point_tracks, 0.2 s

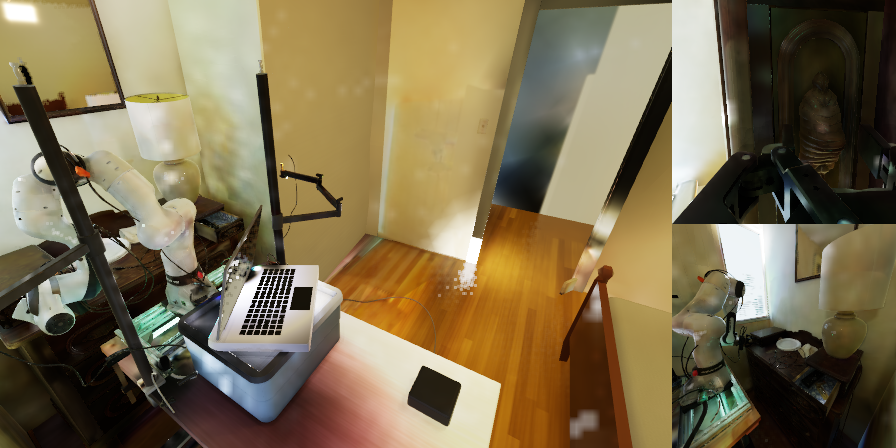R -1108 295 1175, -77 -3 63, 22 92 31, 48. Camera 856, 0 -88 -47
0: (46.6, 309.2, 1.099)
1: (35.9, 294.9, 1.165)
2: (45.3, 310.2, 1.186)

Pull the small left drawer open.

0: (46.3, 309.3, 1.097)
1: (35.6, 294.9, 1.162)
2: (44.9, 310.2, 1.183)
